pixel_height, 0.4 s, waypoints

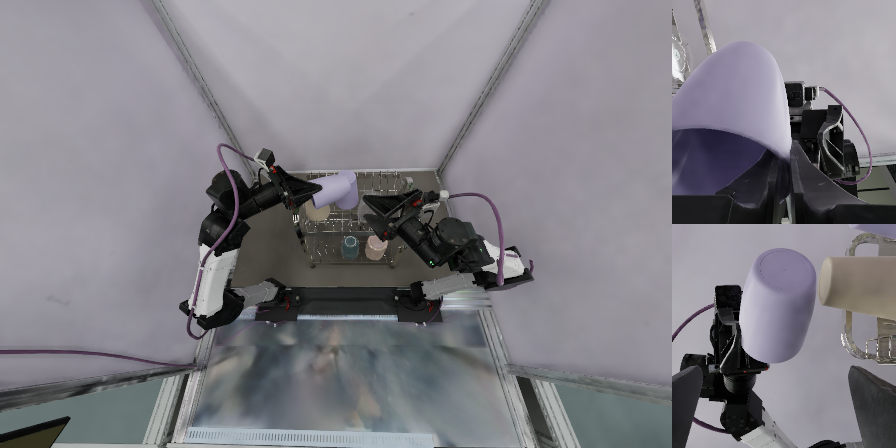R 70 427 288, -57 0 82, 11 99 8, 91. L -64 399 335, 86 -1 51, 9 -98 -17, 5. Camera 960, -3 87 50, 100 3 0

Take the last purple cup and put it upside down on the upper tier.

R369208533495508500501 L330192553498513489495
